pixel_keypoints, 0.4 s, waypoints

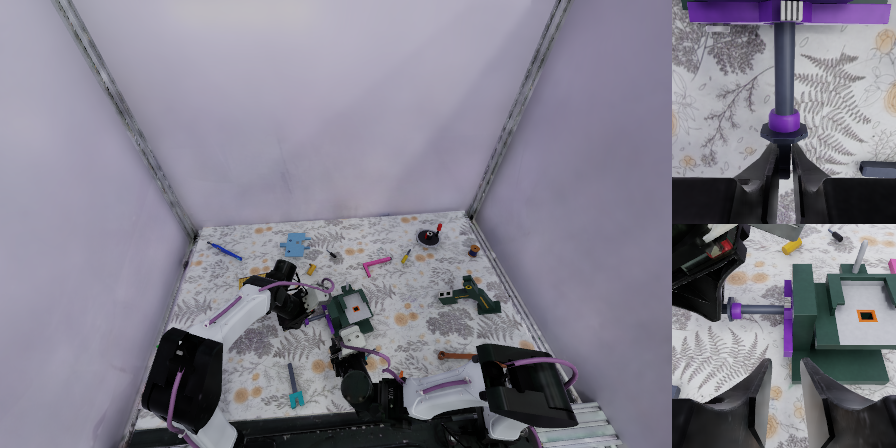R 5 299 758, -35 -57 74, 93 -28 23, 23. L -110 292 858, 44 51 74, 35 66 -67, 9. Camera 879, -2 -70 -72

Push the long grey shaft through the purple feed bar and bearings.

R520739500493677499511666501 L442637508467658511465649504
